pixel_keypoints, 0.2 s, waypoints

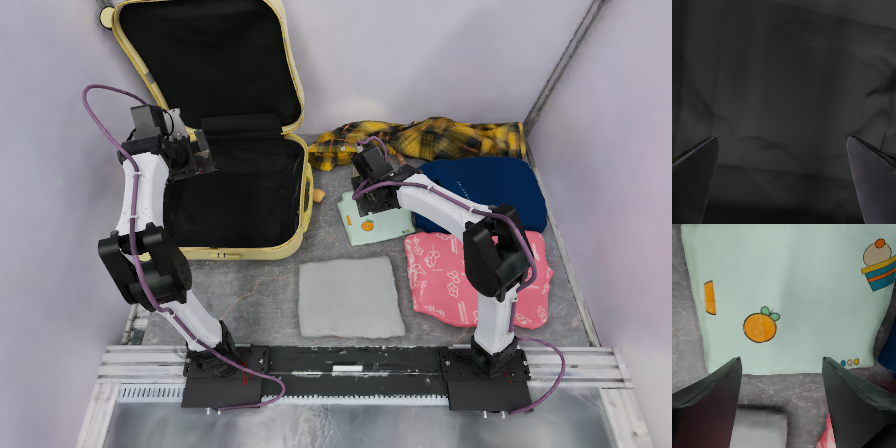R 107 -49 987, -4 -5 100, 97 -25 3, 58. L -359 -134 938, 1 -14 99, 97 -24 -5, 87. Camera 937, -4 -50 -86

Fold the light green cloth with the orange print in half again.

R532474511516476512541465507
